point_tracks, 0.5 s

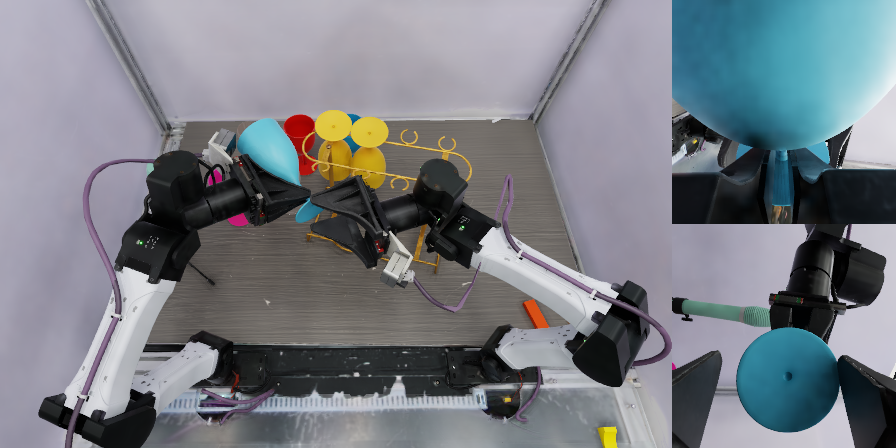R -26 -12 654, -95 28 -17, 2 -46 -89, 87. L -58 -50 664, 83 -36 42, 21 -50 -84, 9. Camera 965, -2 -50 -87
0: (389.1, 196.9, 0.674)
1: (320.5, 231.5, 0.702)
2: (319.6, 199.9, 0.607)
10: (231.1, 219.6, 0.613)
11: (301.6, 188.2, 0.652)
12: (299.2, 198.1, 0.676)

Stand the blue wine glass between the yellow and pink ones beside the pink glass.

0: (415.1, 192.9, 0.662)
1: (341.9, 223.9, 0.689)
2: (343.9, 180.6, 0.603)
10: (238.7, 226.2, 0.658)
11: (292.6, 189.3, 0.720)
12: (288.6, 194.1, 0.736)
